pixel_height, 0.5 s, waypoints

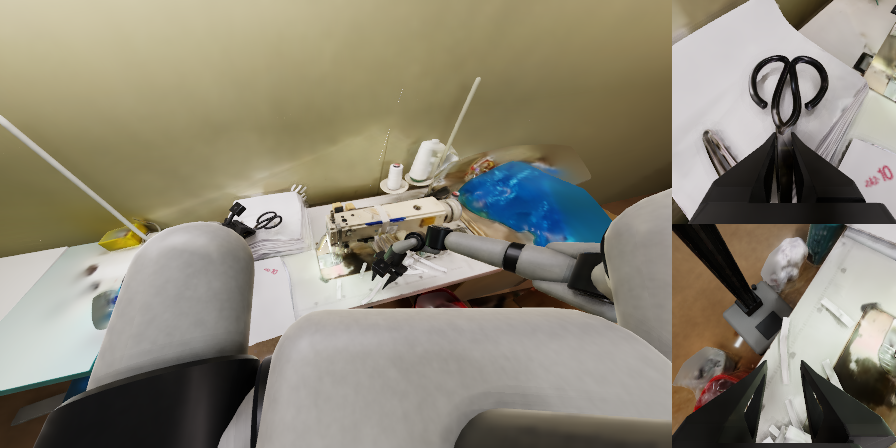R 134 605 286, -40 82 -40, -71 0 70, 40. L -356 577 497, 45 69 57, 79 -1 -62, 18. Base. Camera 669, -1 74 68, 100 2 0

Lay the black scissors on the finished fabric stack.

R379282064500500500499 L252232082500499500482 B500500500
